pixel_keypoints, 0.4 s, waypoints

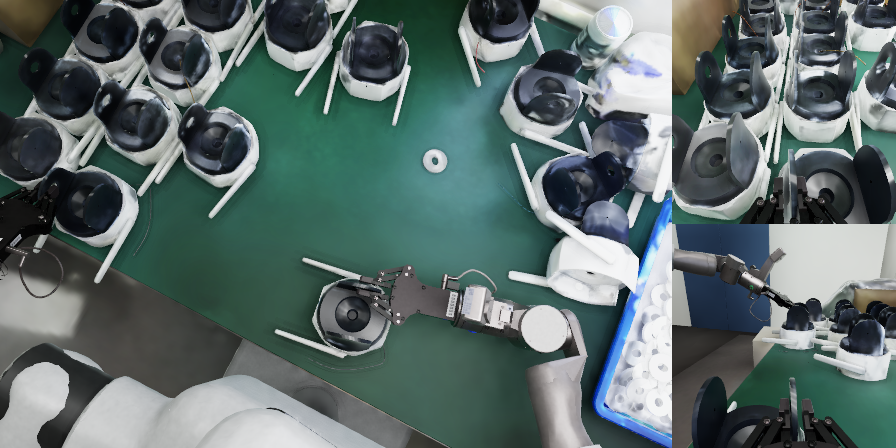R 42 93 851, -97 -22 4, 22 -95 20, 11. L -446 -52 883, 31 -69 65, 93 35 -7, 11. Camera 965, 0 -21 -98

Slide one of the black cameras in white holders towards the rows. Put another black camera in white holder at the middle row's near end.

R608619501528601503532582500 L160532499220453501207447500
